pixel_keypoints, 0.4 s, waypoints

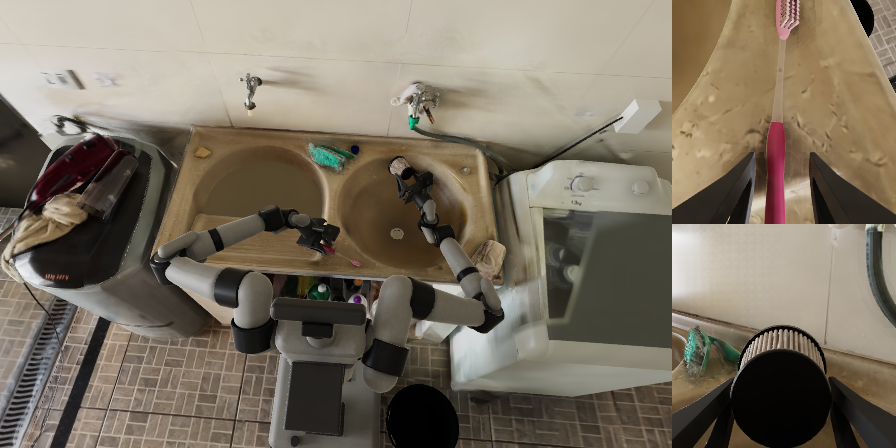R 227 -169 1298, -47 -81 35, 88 -41 22, 56. L -33 77 1268, 51 62 60, -44 79 -44, 34. Camera 1182, 0 -47 -88

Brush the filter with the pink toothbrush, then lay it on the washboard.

R588467500559430501576419499 L469502501489539508492531496
